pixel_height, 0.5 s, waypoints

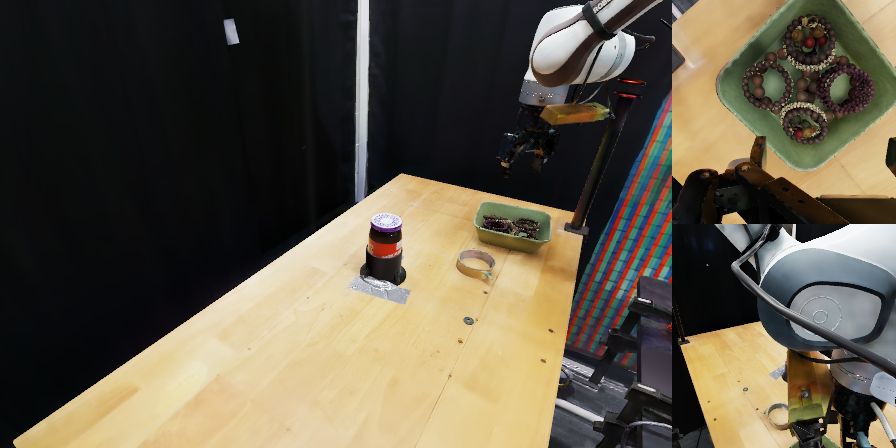R 451 316 791, 0 100 0, -95 0 -30, 88. Camera 484, 0 50 87, 100 1 0

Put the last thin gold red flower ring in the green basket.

done
